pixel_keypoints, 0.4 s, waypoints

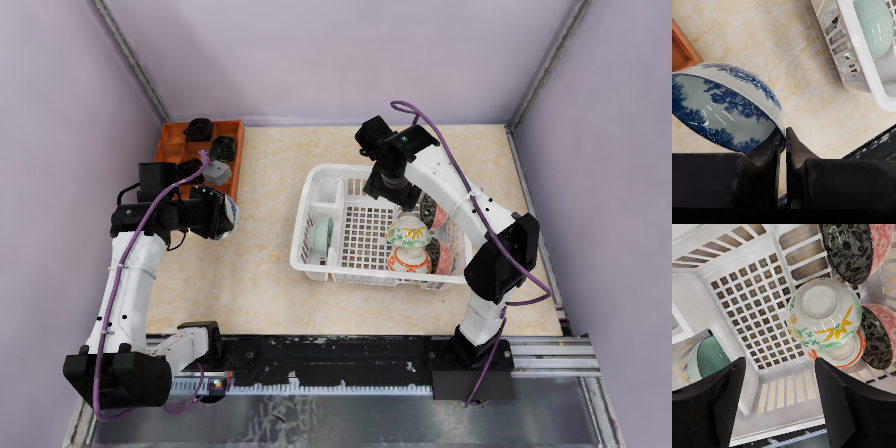R 131 -59 873, 20 11 97, 88 42 -22, 66. L -246 -1 838, 46 -12 88, 85 36 -39, 4. Camera 947, -3 -48 -87

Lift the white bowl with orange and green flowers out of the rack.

R554470557549474551586485529 L335515525374521535369516529
